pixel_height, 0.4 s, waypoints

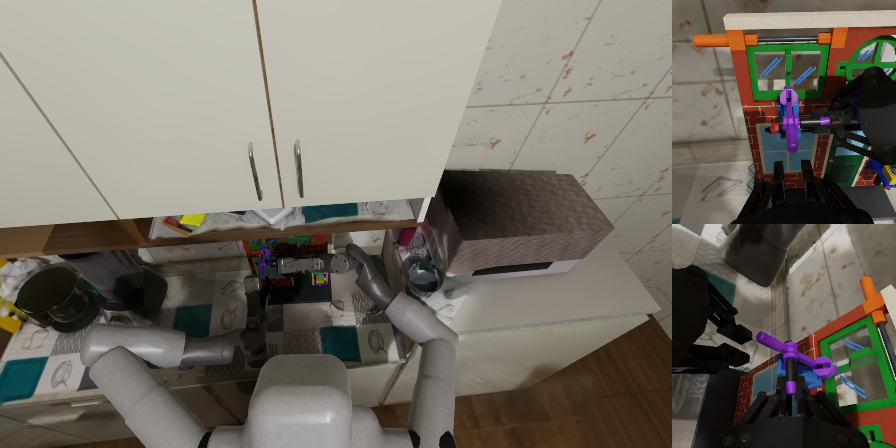R -182 947 610, -88 40 24, -7 -62 78, 9. L -212 965 559, -7 26 96, 100 -4 8, 18. Camera 1231, 2 77 63, 100 -2 0

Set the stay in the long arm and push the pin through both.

R271263286513499502491 L263280267500500500499
